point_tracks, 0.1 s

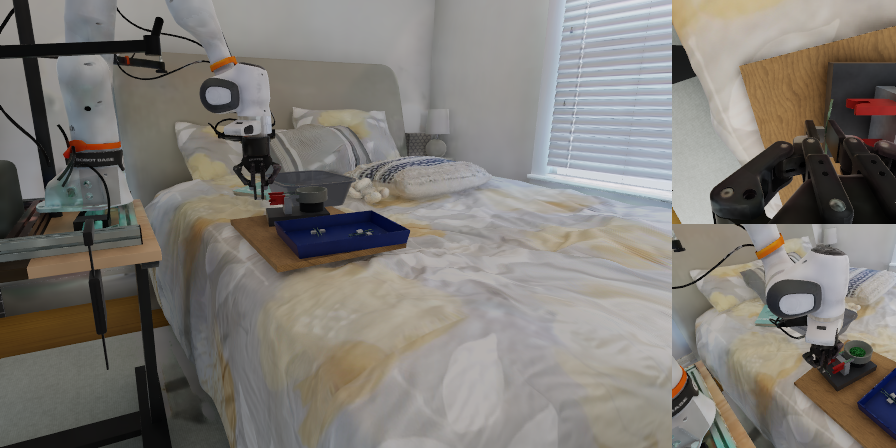R -217 -82 1235, 0 95 31, 98 -7 20, 16. Camera 344, 0 -97 -25
0: (256.5, 152.0, 1.198)
1: (252.4, 195.1, 1.232)
2: (265.4, 194.4, 1.239)

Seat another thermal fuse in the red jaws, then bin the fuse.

0: (258.7, 153.4, 1.203)
1: (257.8, 196.1, 1.238)
2: (265.0, 195.7, 1.242)
